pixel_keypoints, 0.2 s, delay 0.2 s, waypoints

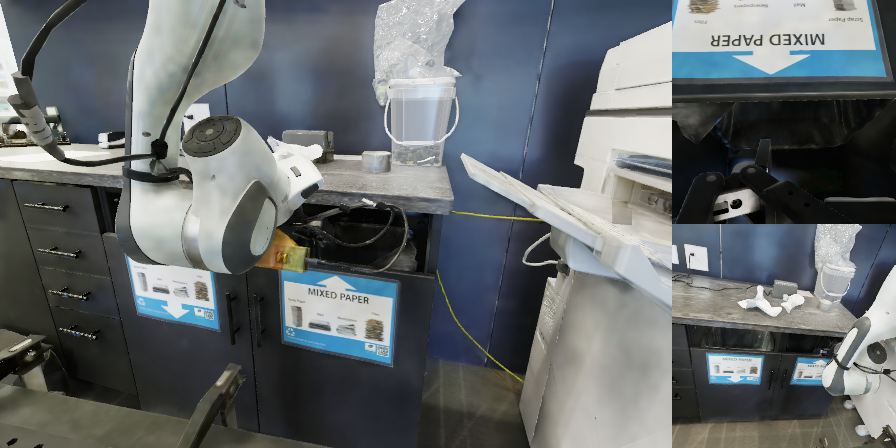R -67 32 673, 20 39 90, -96 -11 26, 88. Camera 150, 1 -95 -31

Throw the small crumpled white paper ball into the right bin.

R448487495496528494444519497
